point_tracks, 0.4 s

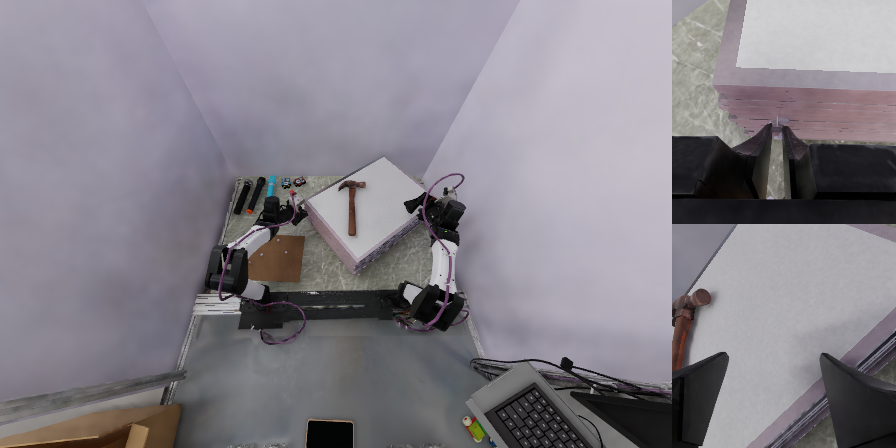R 338 -76 896, -18 -64 75, 84 29 46, 87. L -145 -52 987, 72 -33 61, 63 68 -37, 10. Camera 977, 3 -51 -86
0: (429.2, 224.0, 0.806)
1: (406.2, 202.0, 0.871)
2: (422.8, 210.2, 0.920)
10: (283.2, 221.2, 0.914)
11: (307.2, 215.2, 0.981)
12: (303.6, 211.0, 0.993)

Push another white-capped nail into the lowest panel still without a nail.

0: (429.2, 224.0, 0.806)
1: (406.2, 201.9, 0.871)
2: (422.8, 210.1, 0.920)
10: (283.7, 221.5, 0.916)
11: (307.2, 215.3, 0.986)
12: (304.4, 212.1, 0.994)
